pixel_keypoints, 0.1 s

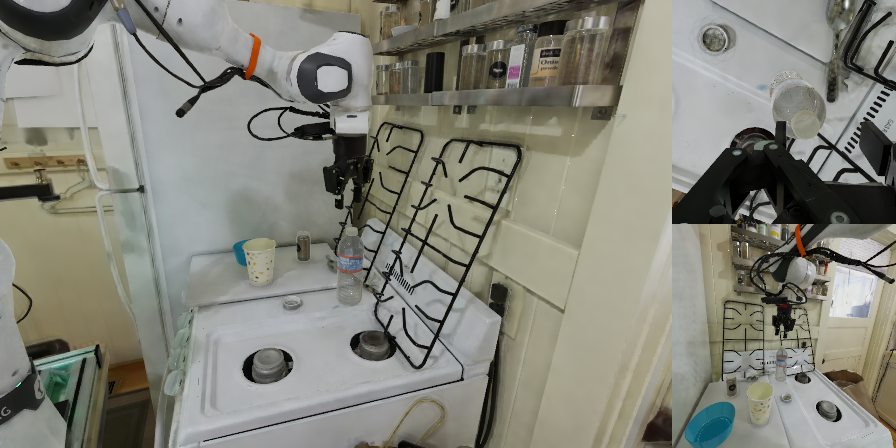R 30 -51 812, -1 91 41, 71 -28 64, 56. Camera 508, 2 -94 -34

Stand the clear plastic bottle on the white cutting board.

R519397504504480488528470497
